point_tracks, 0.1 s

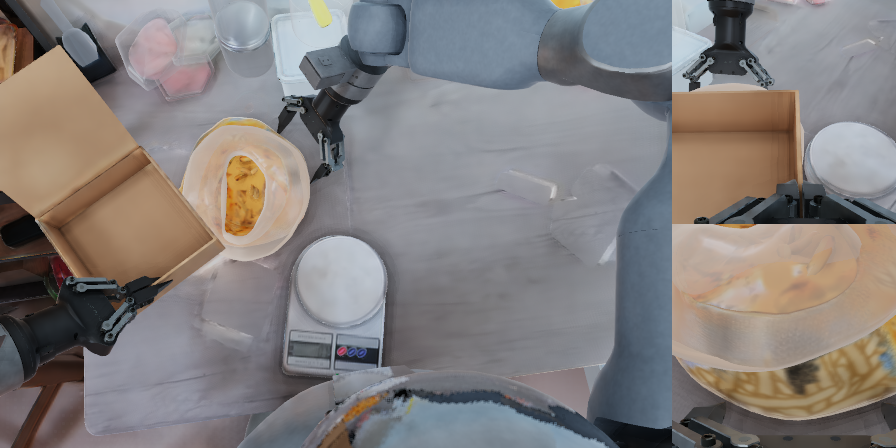R -69 -109 958, -45 51 74, -53 -81 24, 103. L -208 71 697, 60 -28 75, 62 75 -22, 3. Camera 929, 0 -28 -96
0: (325.6, 112.4, 0.870)
1: (313.8, 188.4, 0.943)
2: (275.9, 130.7, 0.973)
10: (72.5, 322.4, 0.607)
11: (170.9, 289.1, 0.694)
12: (160.3, 274.5, 0.699)

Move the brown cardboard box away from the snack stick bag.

0: (303.9, 112.9, 0.872)
1: (299.2, 189.6, 0.945)
2: (255.6, 135.9, 0.972)
10: (72.7, 322.3, 0.607)
11: (170.3, 288.1, 0.695)
12: (161.2, 275.5, 0.699)
